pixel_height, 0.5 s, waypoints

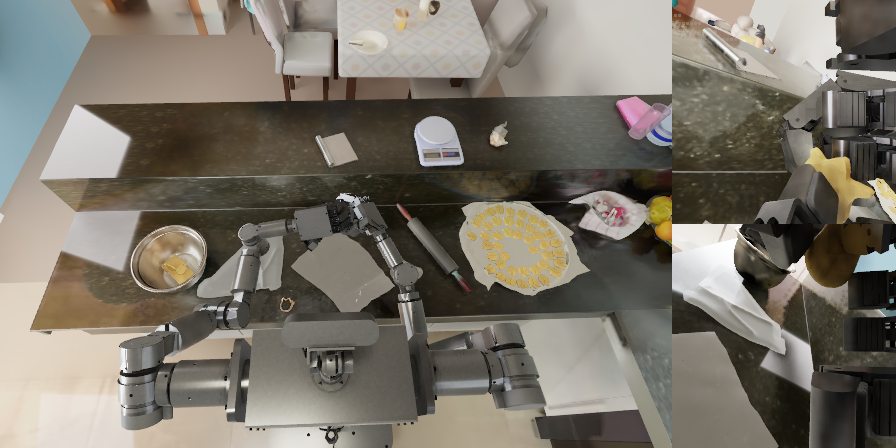R 20 1028 617, -89 45 -11, 8 -8 -99, 34, tips -59 -68 135, -67 -111 133, -42 -125 130, -6 -90 63. L 14 1007 624, 23 70 67, 79 -54 30, 6, tips -57 97 113, -55 108 108, -28 123 114, -11 105 33. Camera 1257, 1 86 51, 100 -2 0

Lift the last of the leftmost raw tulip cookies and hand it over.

R358219219501507488508t500502502i499498501m498496503r500500500 L314217258495492503498t500500500r500500499
